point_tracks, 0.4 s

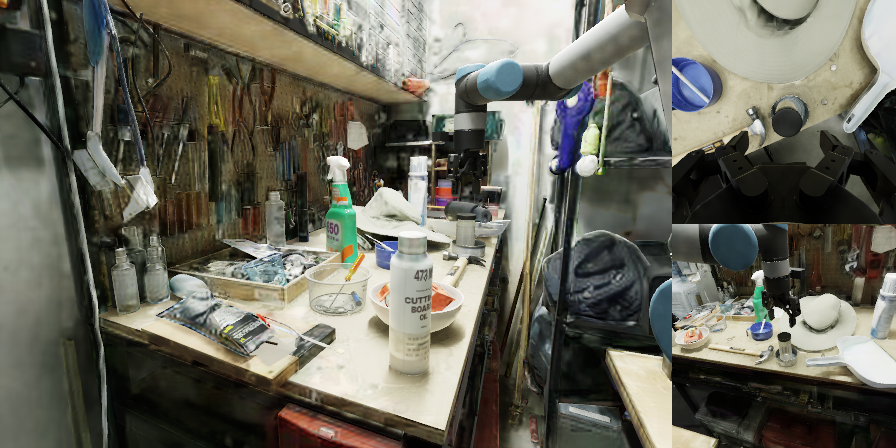R 336 -80 897, 2 98 19, 79 -13 60, 85. Camera 257, -2 -98 -18
0: (468.8, 144.9, 0.875)
1: (454.5, 194.4, 0.866)
2: (477.8, 191.2, 0.929)

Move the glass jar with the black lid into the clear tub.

0: (469.1, 153.2, 0.882)
1: (454.9, 202.3, 0.872)
2: (477.9, 198.7, 0.935)
